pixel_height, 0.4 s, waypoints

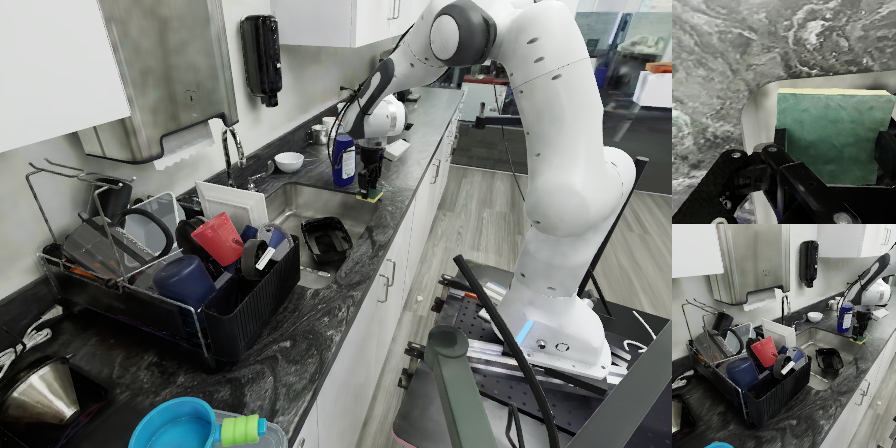R 112 551 1089, -2 100 -3, -48 -4 -88, 65. Camera 741, 0 53 85, 100 0 0

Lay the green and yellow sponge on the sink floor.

R331207197487495502461
